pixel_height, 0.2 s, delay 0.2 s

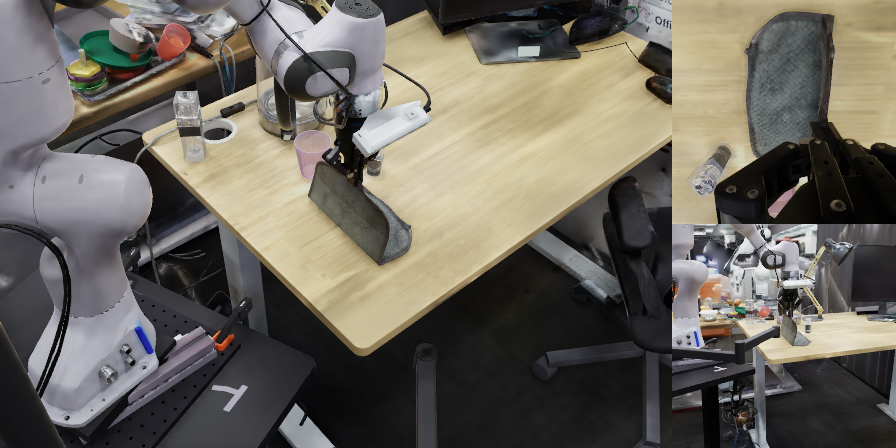R 35 841 969, 0 100 4, -79 3 -62, 9. Camera 976, 0 70 71, 100 0 0

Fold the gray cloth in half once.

R382181096497499499491
